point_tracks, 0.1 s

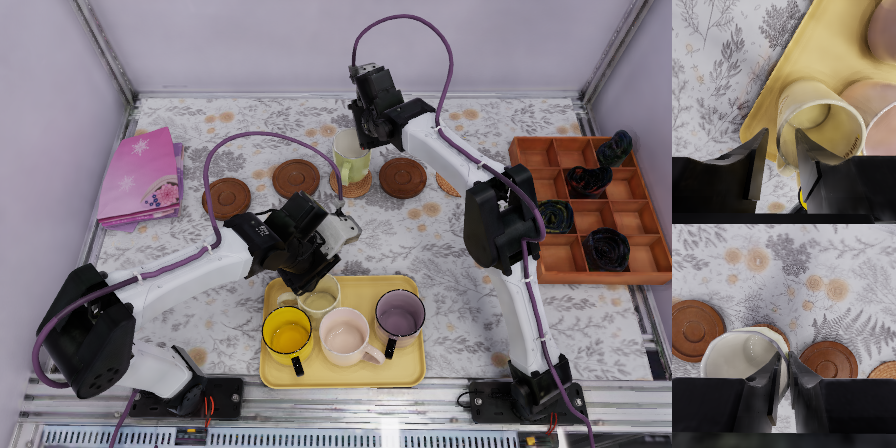R 66 -185 1081, -19 -21 96, 95 -27 13, 9. L -52 102 944, 40 25 88, 54 71 -45, 29. Camera 954, -2 -51 -86
0: (382.4, 140.4, 0.966)
1: (360.4, 139.3, 1.080)
2: (373.1, 136.0, 1.083)
10: (276.3, 267.4, 0.838)
11: (315.3, 288.8, 0.933)
12: (301.6, 268.6, 0.955)

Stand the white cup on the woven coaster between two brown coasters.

0: (383.4, 143.9, 0.971)
1: (363.2, 142.8, 1.085)
2: (371.9, 140.4, 1.088)
10: (278.9, 267.2, 0.841)
11: (317.7, 287.8, 0.937)
12: (303.7, 267.8, 0.959)
